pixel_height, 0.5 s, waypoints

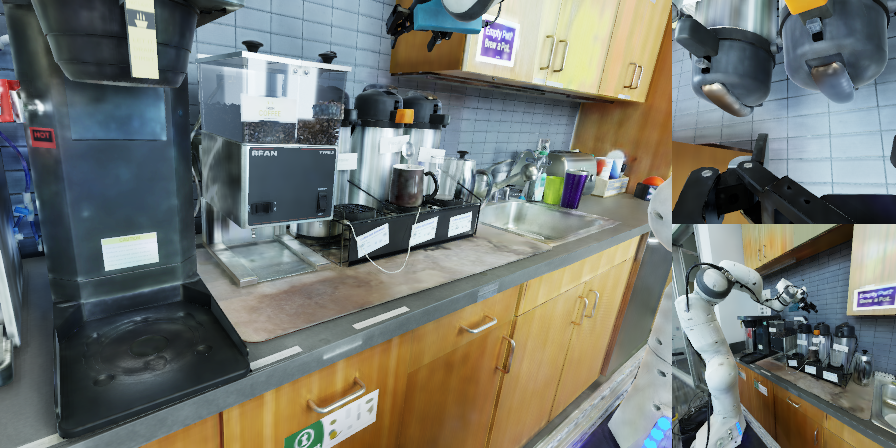R 170 -151 995, -13 57 81, -99 0 -16, 86. Camera 345, 2 29 96, 100 -6 0

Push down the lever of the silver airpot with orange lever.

R417048494500500500499
